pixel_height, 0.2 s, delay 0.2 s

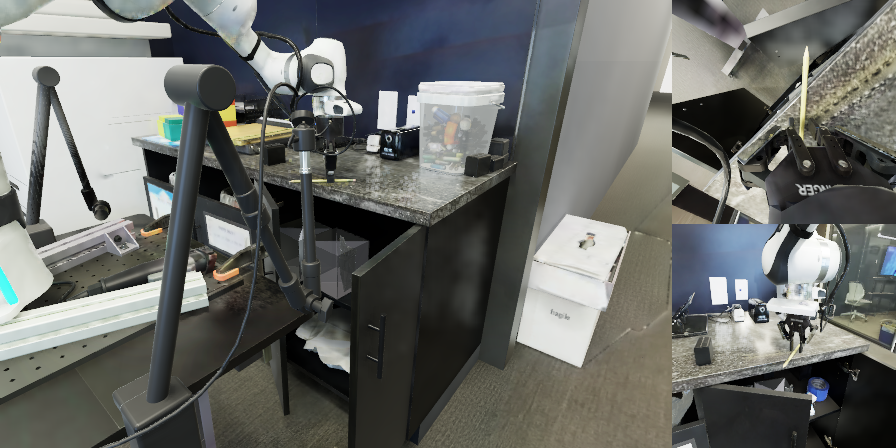R -16 300 1062, 0 100 -3, -6 3 100, 27. Camera 695, 0 38 92, 100 0 0

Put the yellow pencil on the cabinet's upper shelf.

R331178392503497501501
